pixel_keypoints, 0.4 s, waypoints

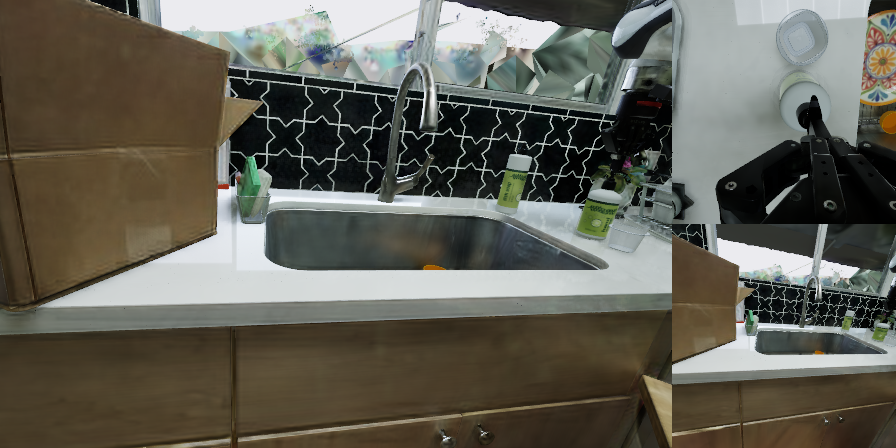R 692 -144 798, -10 95 30, -99 -6 -14, 0. Camera 489, 10 -94 -32

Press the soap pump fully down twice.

R793357510776431511772430512
